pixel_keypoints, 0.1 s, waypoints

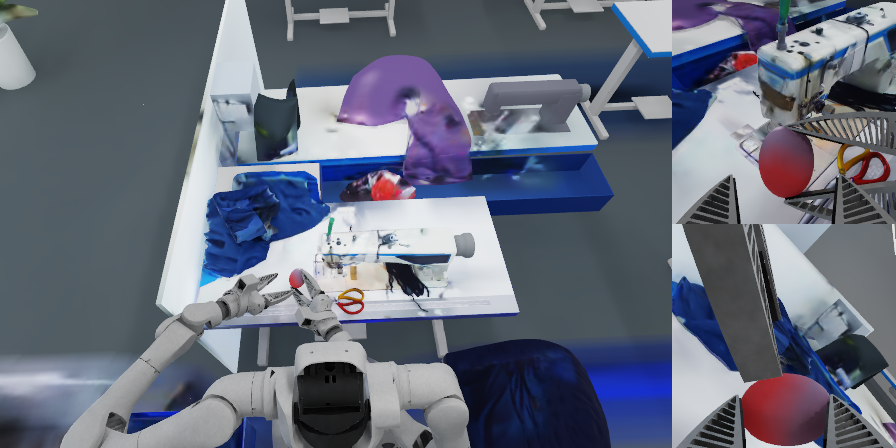R -127 198 1361, -49 -56 67, 48 -81 -32, 64. L -179 202 1316, 61 -18 78, 70 57 -42, 75. Camera 1415, -2 -54 -84

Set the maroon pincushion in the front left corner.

R477620501458593496464578505 L420606502458604499437575503
